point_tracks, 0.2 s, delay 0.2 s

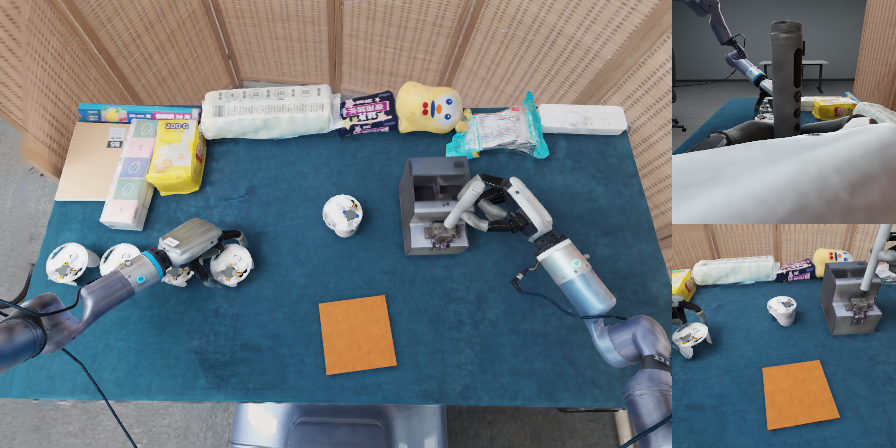R 220 -29 659, -100 -1 -3, 0 -93 36, 19, tips 2 99 118, -11 118 144, -13 82 82, -29 80 72, -47 77 73. L -220 82 797, 58 54 61, 45 -84 31, 85, tips -2 73 143, 11 148 154, 20 77 85, 31 83 75, 48 83 70. Camera 829, -1 -35 -94
0: (532.5, 208.2, 0.662)
1: (465.1, 217.6, 0.652)
2: (462.5, 197.0, 0.666)
3: (0.002, 0.099, 0.118)
4: (-0.011, 0.118, 0.144)
5: (-0.013, 0.082, 0.082)
6: (-0.029, 0.080, 0.072)
7: (-0.047, 0.077, 0.073)
10: (183.0, 233.2, 0.724)
11: (243.7, 242.2, 0.813)
12: (216.6, 285.8, 0.781)
13: (-0.002, 0.073, 0.143)
14: (0.011, 0.148, 0.154)
15: (0.020, 0.077, 0.085)
16: (0.031, 0.083, 0.075)
17: (0.048, 0.083, 0.070)

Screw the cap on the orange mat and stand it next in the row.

0: (534.8, 206.6, 0.654)
1: (465.9, 210.9, 0.648)
2: (464.5, 200.2, 0.656)
10: (183.3, 233.1, 0.724)
11: (245.9, 239.5, 0.815)
12: (214.5, 289.2, 0.778)
13: (-0.001, 0.067, 0.145)
14: (0.010, 0.152, 0.154)
